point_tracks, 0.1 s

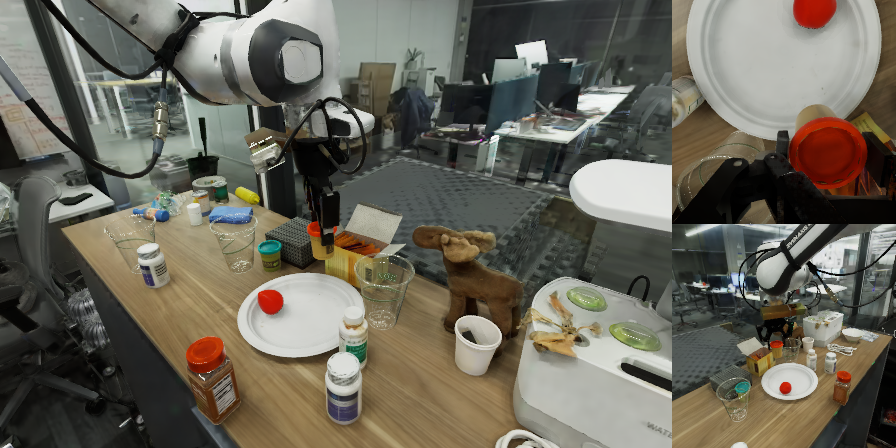R -24 15 590, 5 90 43, -30 -40 87, 51. Camera 423, -2 -89 -45
0: (317.1, 164.5, 0.538)
1: (328.1, 242.1, 0.559)
2: (317.0, 224.6, 0.621)

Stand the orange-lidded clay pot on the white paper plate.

0: (319.8, 198.4, 0.560)
1: (325.0, 265.3, 0.601)
2: (320.4, 256.5, 0.627)
